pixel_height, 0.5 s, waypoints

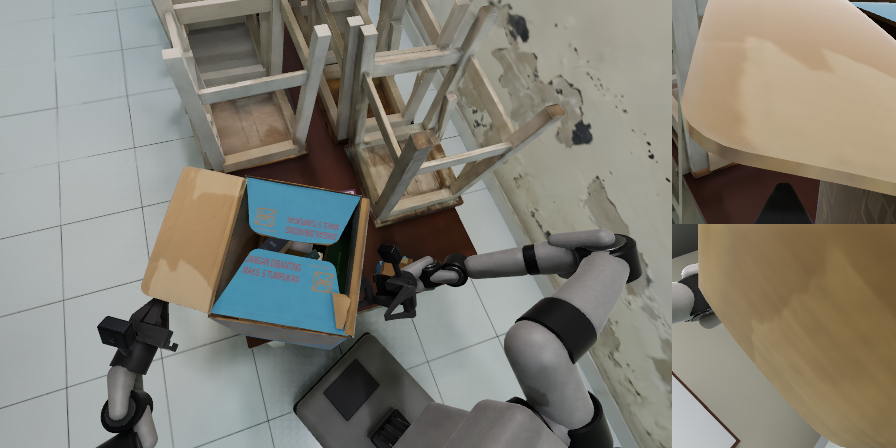R 141 724 109, -73 -40 -55, -63 70 34, 89. L -247 650 124, 24 9 97, 97 -2 -24, 0. Base. Camera 1068, 9 92 38, 100 -9 0

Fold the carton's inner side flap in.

R371309346500500500501 L167288419500500500500 B500500500
